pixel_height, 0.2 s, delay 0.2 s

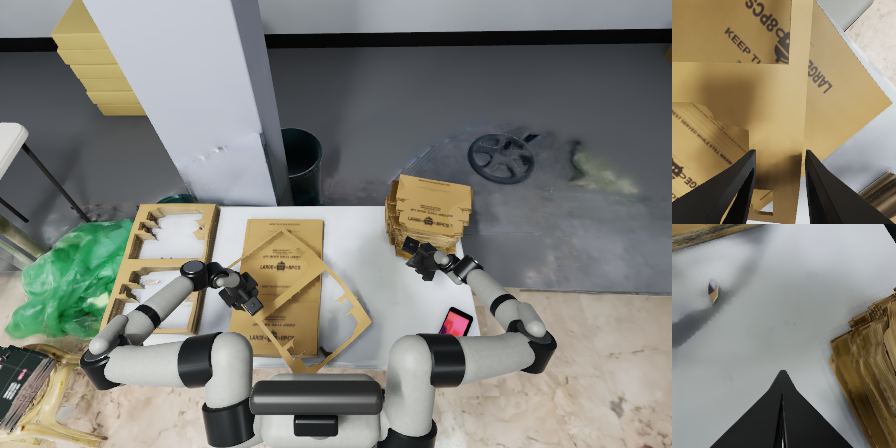R 218 1112 546, -54 79 29, 40 -5 91, 0. L -283 1123 421, 17 97 -18, -73 1 -68, 37. Camera 1260, -1 85 53, 100 1 0

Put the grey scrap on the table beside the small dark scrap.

R409267147499493498500 L248302157499500500487
